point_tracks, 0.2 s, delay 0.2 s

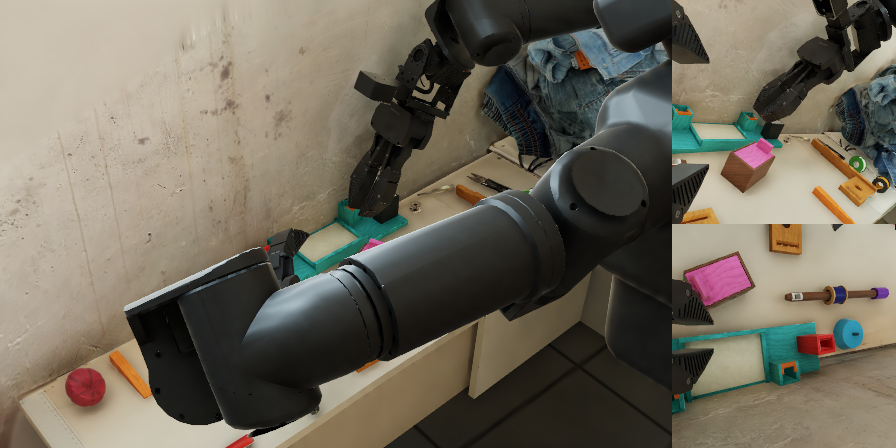R 43 -29 1364, -41 85 32, -55 -51 66, 22. L -29 58 1190, 23 -37 90, 40 88 26, 89. Camera 904, 0 -79 -61
0: (395.3, 139.1, 1.325)
1: (370.5, 212.3, 1.350)
2: (355.2, 199.1, 1.378)
10: (290.8, 304.5, 1.082)
11: (330.7, 299.3, 1.204)
12: (298.9, 231.2, 1.176)

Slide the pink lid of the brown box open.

0: (409.1, 147.4, 1.292)
1: (376.1, 219.9, 1.321)
2: (364.5, 199.3, 1.364)
10: (306.8, 285.3, 1.099)
11: (348.5, 290.0, 1.216)
12: (306.6, 232.9, 1.211)
